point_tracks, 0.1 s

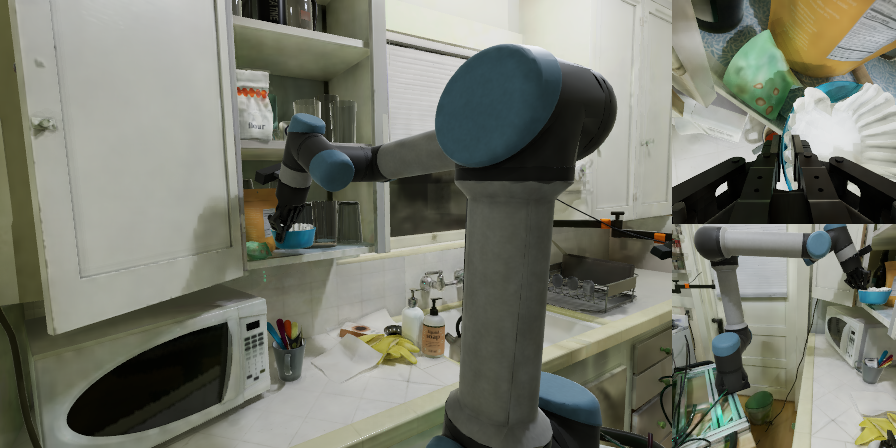R -136 27 897, -26 82 50, 47 -34 81, 9. Camera 526, -3 -100 -9
0: (291.8, 193.5, 0.837)
1: (278.8, 236.8, 0.885)
2: (285.6, 232.6, 0.909)

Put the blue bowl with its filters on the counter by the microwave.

0: (291.8, 192.8, 0.836)
1: (279.8, 235.4, 0.888)
2: (284.6, 232.4, 0.905)
